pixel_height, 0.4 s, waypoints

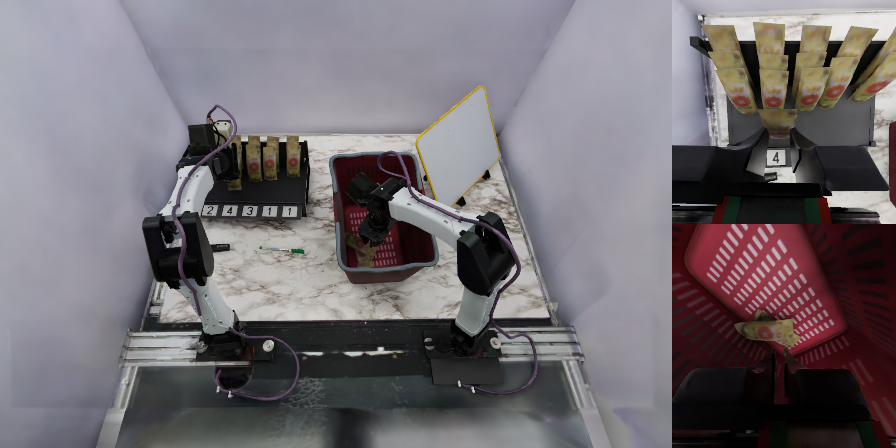R 102 865 445, 8 97 22, 81 6 -58, 11. L -313 802 650, 4 69 73, 100 -3 -3, 31. Camera 957, 0 87 50, 100 0 0

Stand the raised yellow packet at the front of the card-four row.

R373245079495499497493 L229170156501499503495
